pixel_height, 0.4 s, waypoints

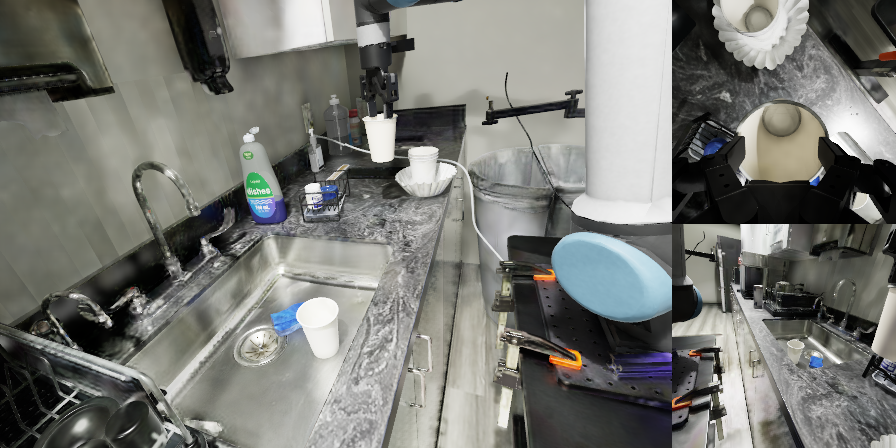R 90 151 856, 0 100 0, 41 0 -91, 67. Camera 574, -7 46 89, 99 15 0

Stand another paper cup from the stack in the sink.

R345130428500500500501
